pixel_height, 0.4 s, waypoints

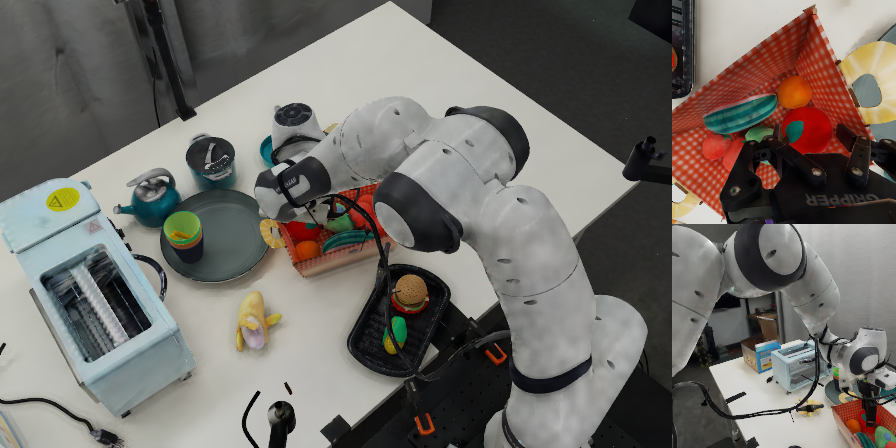R -75 1168 800, 1 100 -1, -99 1 17, 85. Camera 1233, 0 83 56, 100 0 0

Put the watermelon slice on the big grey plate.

R303201150500479503499
